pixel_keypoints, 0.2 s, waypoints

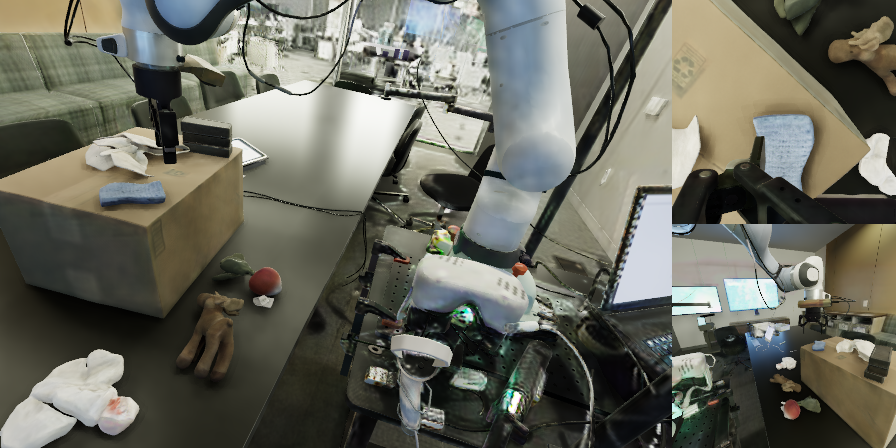R -339 -138 668, -16 84 53, 52 52 -67, 87. Camera 664, 16 -83 -53

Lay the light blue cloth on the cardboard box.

done
